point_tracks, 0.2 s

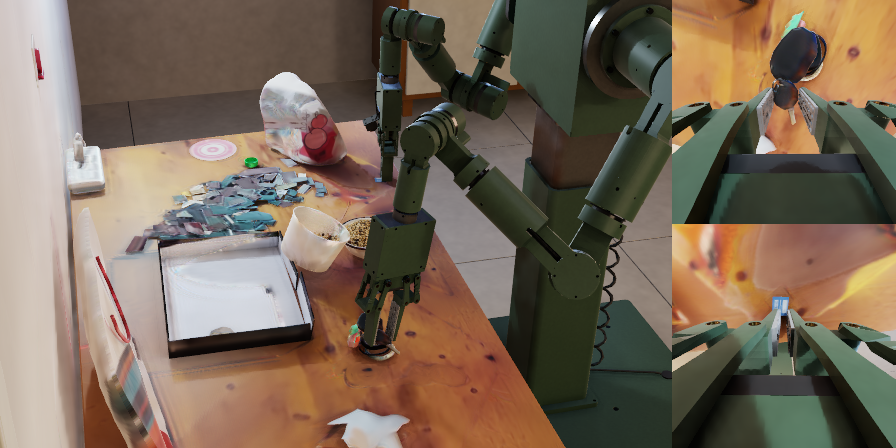R 109 -111 2307, -1 86 51, -9 -51 85, 8. L 72 174 1712, -14 86 50, 86 -14 49, 32. Camera 1106, 0 -86 -51
0: (388.3, 122.3, 2.245)
1: (387.4, 175.8, 2.295)
2: (385.6, 169.7, 2.319)
10: (393.7, 269.9, 1.653)
11: (394.4, 329.3, 1.725)
12: (367.3, 335.5, 1.700)

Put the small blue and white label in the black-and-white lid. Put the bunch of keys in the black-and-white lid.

0: (394.7, 121.7, 2.248)
1: (394.2, 175.3, 2.297)
2: (391.5, 168.8, 2.322)
10: (365.5, 257.4, 1.681)
11: (360.0, 317.0, 1.750)
12: (338.7, 319.6, 1.731)
